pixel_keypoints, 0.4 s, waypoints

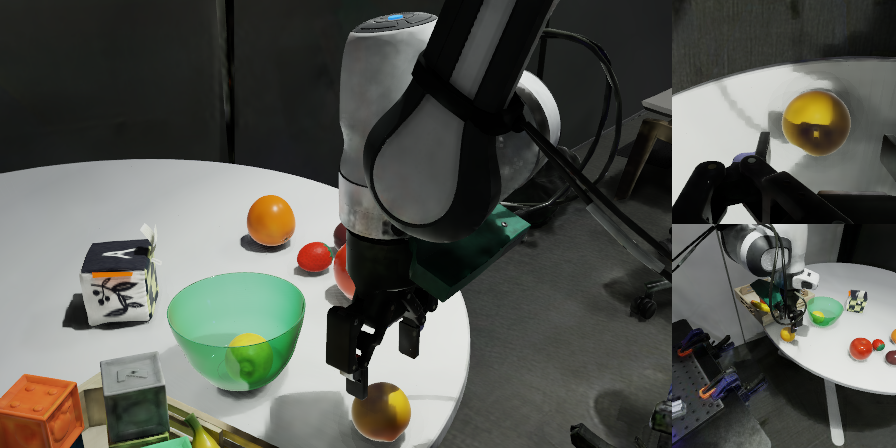R 47 147 822, 1 89 45, -64 35 -69, 82. Camera 576, 0 -89 -45

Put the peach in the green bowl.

R542597524568716520510786525
